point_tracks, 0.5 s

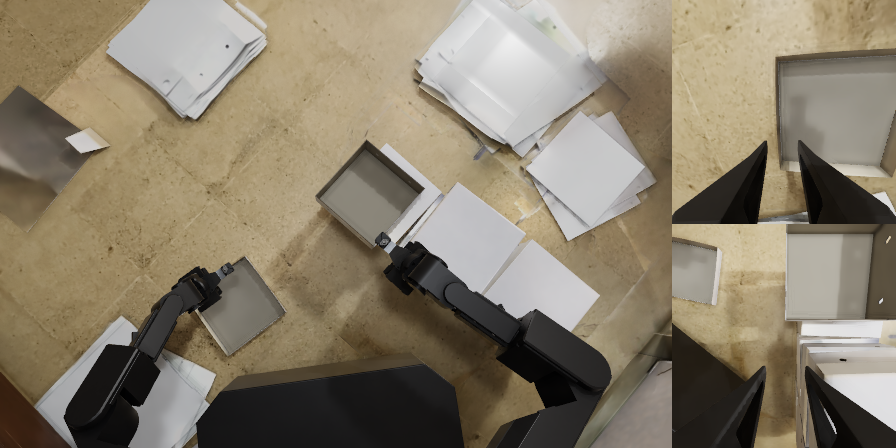R 141 88 1117, -23 -7 97, 66 -75 10, 44. L -338 159 1316, 7 -6 100, 58 81 1, 35. Camera 1416, 0 -13 -99
0: (418.5, 270.9, 1.000)
1: (388.5, 272.9, 1.113)
2: (406.6, 251.8, 1.120)
10: (194.7, 292.1, 1.196)
11: (216.7, 291.3, 1.316)
12: (204.9, 274.9, 1.316)

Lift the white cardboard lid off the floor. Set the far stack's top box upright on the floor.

0: (394.2, 251.5, 1.022)
1: (367.4, 255.3, 1.135)
2: (385.3, 234.9, 1.142)
10: (194.7, 292.1, 1.196)
11: (216.9, 291.5, 1.316)
12: (204.8, 274.7, 1.316)
